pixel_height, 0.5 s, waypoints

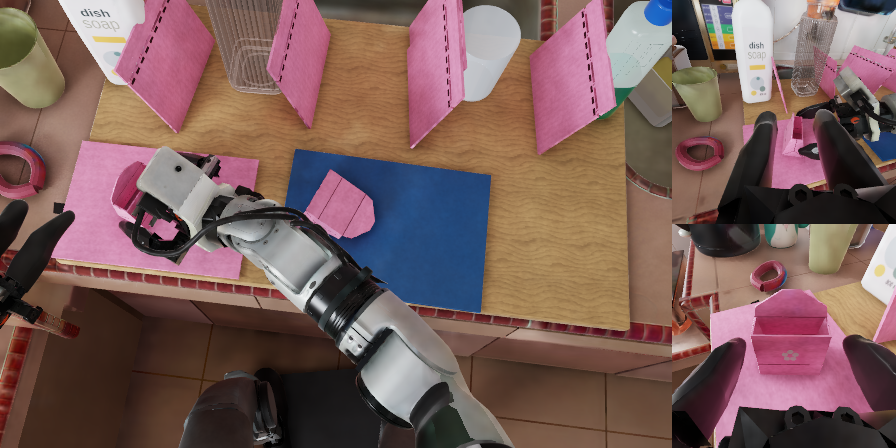R -203 644 257, -80 41 44, 47 -1 88, 76. L -270 543 187, 39 21 90, 92 -10 -38, 30. Camera 698, 0 95 32, 100 0 0

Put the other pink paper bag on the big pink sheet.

R222193104492499490501 L035223154500500500501
